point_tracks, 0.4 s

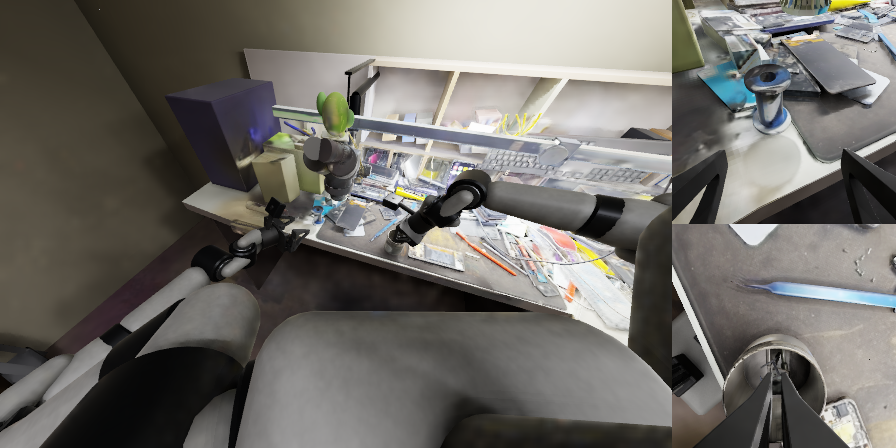R 186 42 567, -30 46 84, 65 -54 53, 6. L -116 6 590, 66 -26 70, 71 51 -48, 73. Base. Camera 489, 2 -69 -72
0: (425.3, 219.0, 0.467)
1: (395.5, 240.5, 0.561)
2: (399.5, 235.6, 0.574)
10: (263.4, 238.0, 0.506)
11: (308.5, 233.9, 0.568)
12: (290.1, 218.6, 0.612)
base: (0.000, 0.000, 0.000)

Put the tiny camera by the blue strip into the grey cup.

0: (424.4, 218.6, 0.468)
1: (395.1, 239.4, 0.563)
2: (398.4, 235.3, 0.575)
10: (263.4, 237.9, 0.505)
11: (308.7, 234.0, 0.568)
12: (290.0, 218.5, 0.613)
